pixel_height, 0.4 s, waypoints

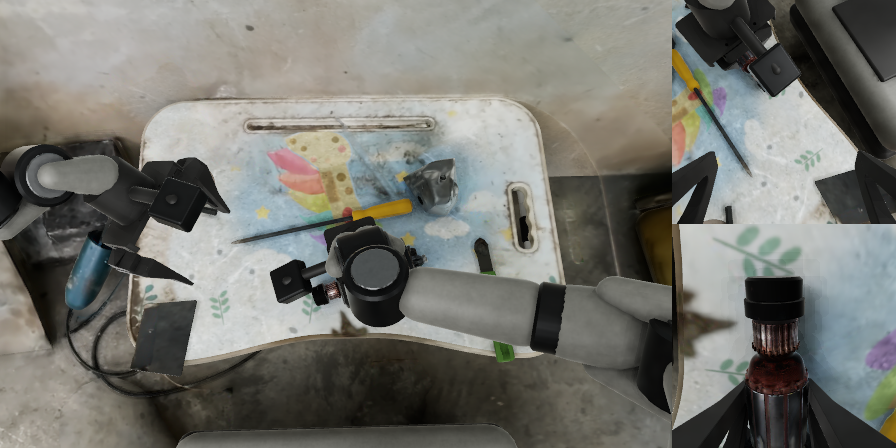R 49 868 248, 8 100 0, -29 2 96, 35. L -140 720 249, 64 73 -25, -40 4 -92, 89. Camera 894, 2 94 35, 100 -2 0

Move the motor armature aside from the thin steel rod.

R360278027501501501465 L201242174500500500499
